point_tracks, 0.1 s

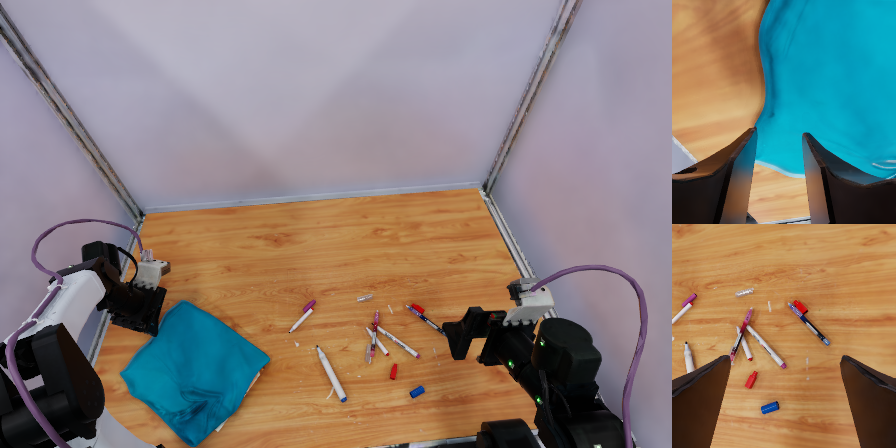R 248 186 638, -23 -41 88, 96 3 27, 87. L -441 243 807, 7 46 88, 97 16 -16, 37. Camera 830, -2 -64 -77
0: (514.7, 376.5, 0.532)
1: (444.7, 325.8, 0.624)
2: (494.4, 323.3, 0.652)
10: (115.1, 316.1, 0.701)
11: (158.6, 330.2, 0.802)
12: (137.2, 325.3, 0.812)

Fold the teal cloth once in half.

0: (514.7, 376.6, 0.532)
1: (444.7, 325.8, 0.623)
2: (494.4, 323.3, 0.652)
10: (117.9, 310.9, 0.715)
11: (157.0, 331.9, 0.809)
12: (137.4, 324.9, 0.821)
